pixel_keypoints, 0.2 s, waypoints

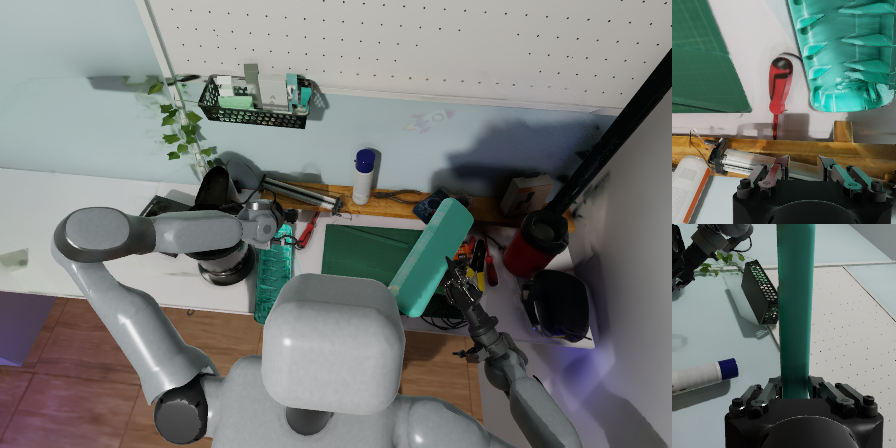R 266 92 984, -49 -87 2, 40 -25 -88, 29. L -137 -37 1235, 20 -10 97, -97 -11 19, 33. Camera 1119, 2 -56 -83

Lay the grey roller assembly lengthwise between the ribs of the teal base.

R632619500605557488610555513 L446489498448483499467482498
